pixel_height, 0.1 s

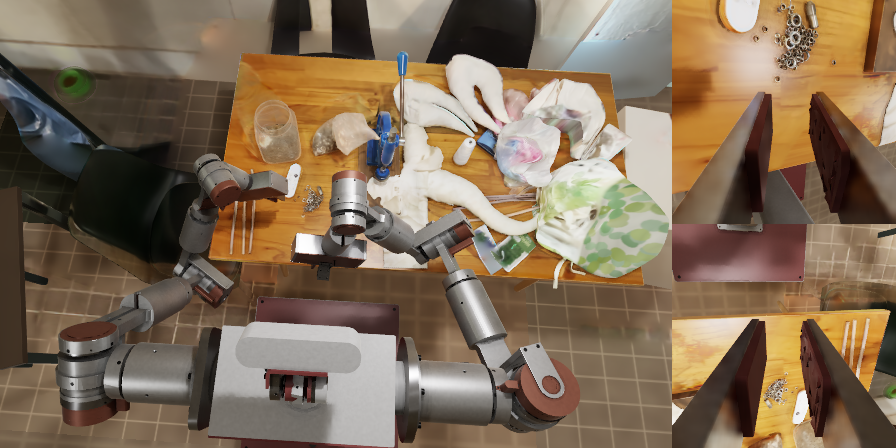R -45 1029 240, -22 97 -1, -97 -22 5, 17. L -167 1144 460, 40 91 12, 91 -40 -2, 18. Camera 1312, 0 95 32, 100 0 0

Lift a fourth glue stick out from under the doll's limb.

R323255270497512501499 L278197168500500500499
